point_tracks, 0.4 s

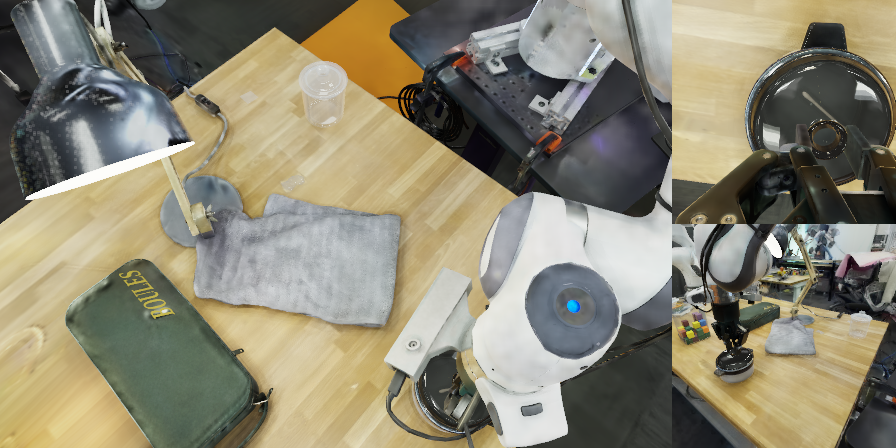R 178 218 662, 0 45 89, 58 -73 37, 31. Camera 786, 0 -45 -89
0: (489.1, 365.3, 0.555)
1: (455.2, 397.1, 0.653)
2: (472.6, 366.1, 0.672)

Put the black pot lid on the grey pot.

0: (490.6, 364.7, 0.549)
1: (449.0, 409.6, 0.640)
2: (480.4, 353.9, 0.673)
